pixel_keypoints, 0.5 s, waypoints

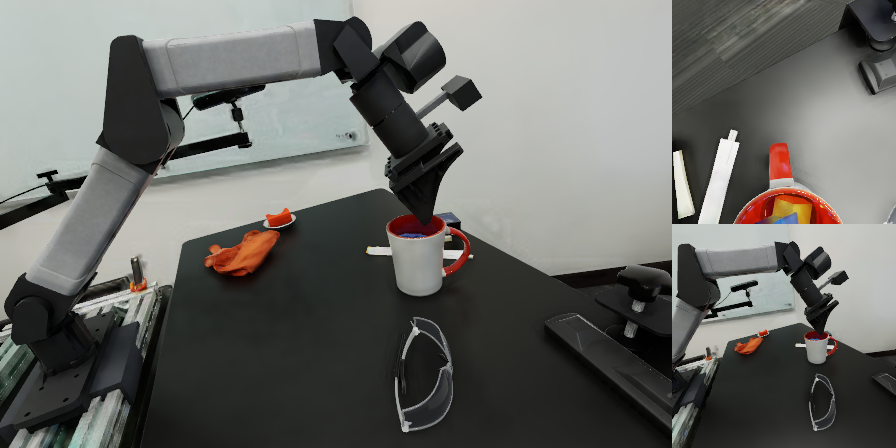R 129 -21 492, 64 72 26, -15 45 -88, 50. Camera 335, -16 -90 -41

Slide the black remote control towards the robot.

R559389363626451356638484348
